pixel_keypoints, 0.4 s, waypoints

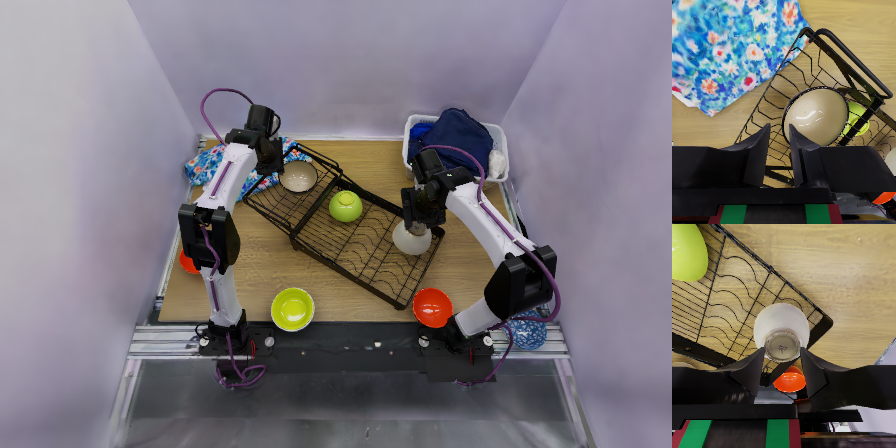R 232 -1 923, -3 20 98, 100 -6 4, 57. L -183 -164 991, 7 -5 100, 99 -7 -7, 30. Camera 949, 1 -49 -87

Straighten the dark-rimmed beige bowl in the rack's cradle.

R593503541576513539587512536 L435426518452426517433427514
